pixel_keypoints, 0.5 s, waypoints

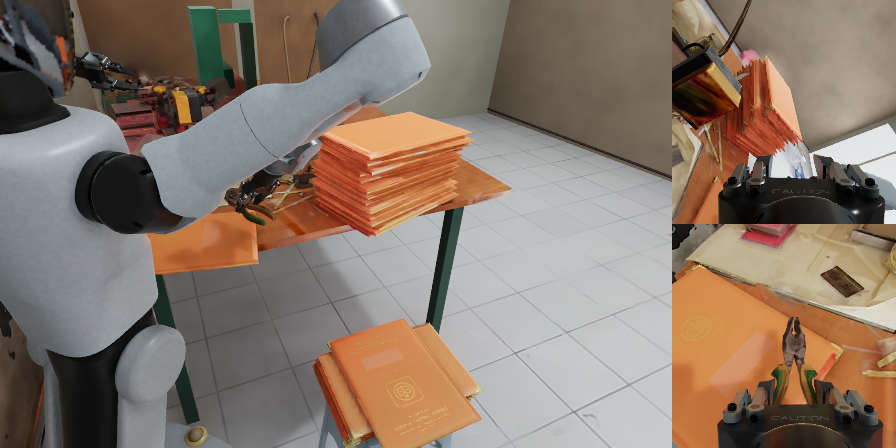R -216 -41 1021, -45 47 76, 67 -38 63, 45. L -516 -364 1060, 97 23 3, 15 -51 -85, 46. Camera 590, 1 -85 -52

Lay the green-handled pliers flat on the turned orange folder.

R385439492363489487369484463 L251269500294272503301299497
